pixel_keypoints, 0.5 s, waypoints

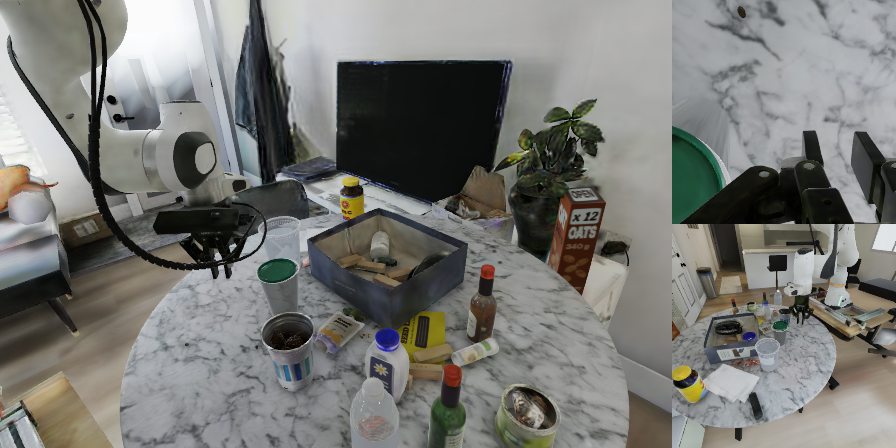R -243 102 752, 5 89 45, -100 5 2, 24. Camera 574, -7 -89 -46

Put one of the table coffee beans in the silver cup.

R330597517354663517338665517
